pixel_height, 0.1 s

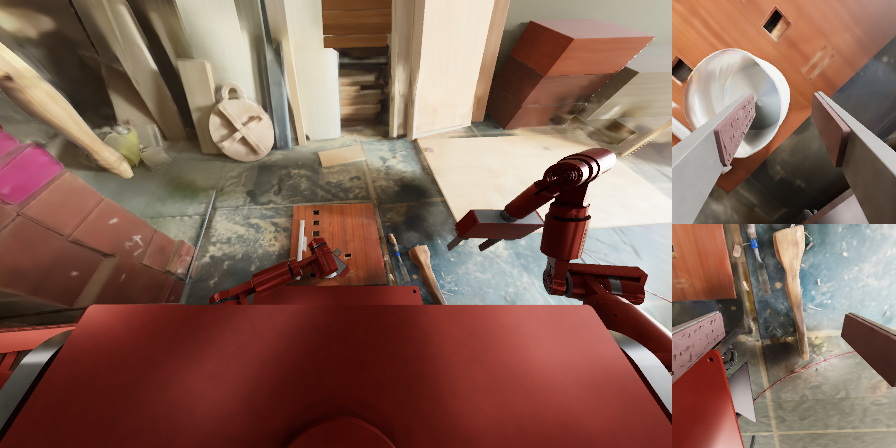R 412 543 257, -1 100 0, 100 1 -1, 94. L -9 777 283, 15 98 16, 73 0 -69, 45. Base. Camera 928, 0 85 53, 100 0 0

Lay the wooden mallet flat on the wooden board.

R467247385500500500500 L334264161500500500501 B500500500
